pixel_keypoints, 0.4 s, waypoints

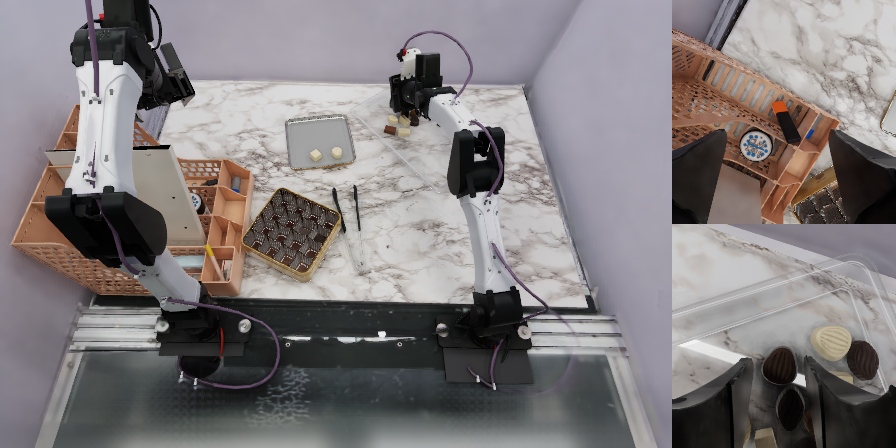R 189 -373 1123, -30 -42 86, 93 -32 17, 40. L -354 -238 750, -33 -12 94, 87 -44 25, 86. Camera 839, 0 -48 -88

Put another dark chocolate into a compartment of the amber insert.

R582327504551322503572314505 L316305499351308500297339499
